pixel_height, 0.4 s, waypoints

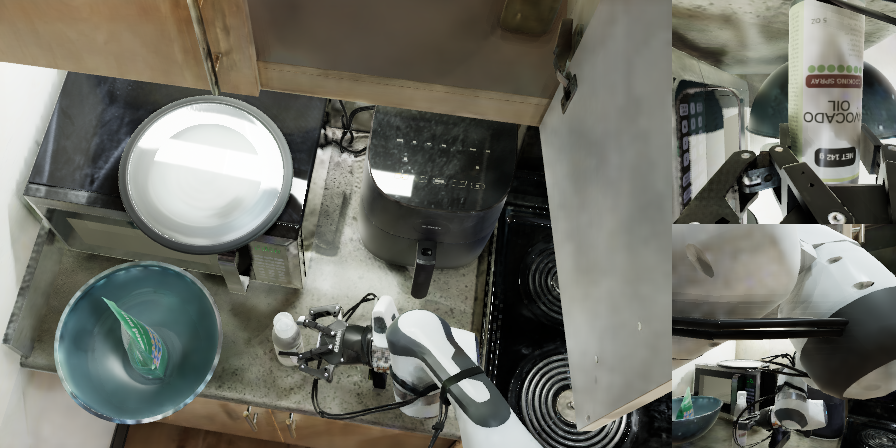R -88 1432 374, -95 28 15, -16 -1 -99, 53. Camera 1532, 0 92 39, 100 0 0

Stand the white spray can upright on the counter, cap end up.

R290334100501499502460
